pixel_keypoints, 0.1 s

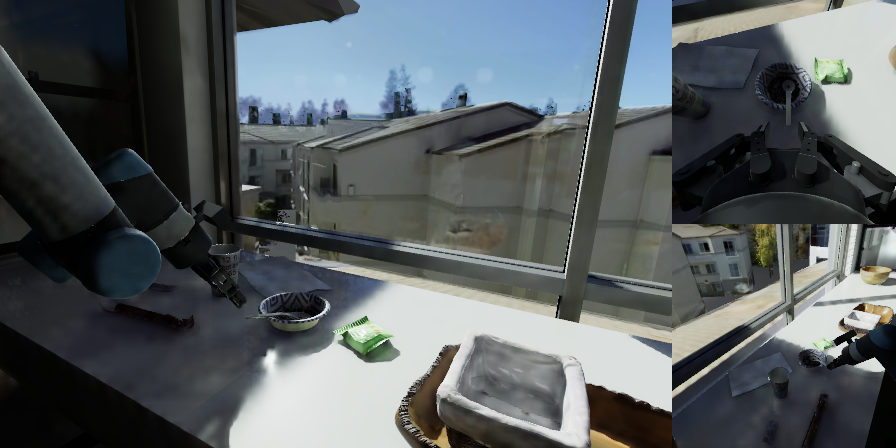R -193 129 679, 43 73 53, 62 19 -76, 45. Camera 380, 2 -97 -22

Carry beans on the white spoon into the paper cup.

R354540499389598499403616499
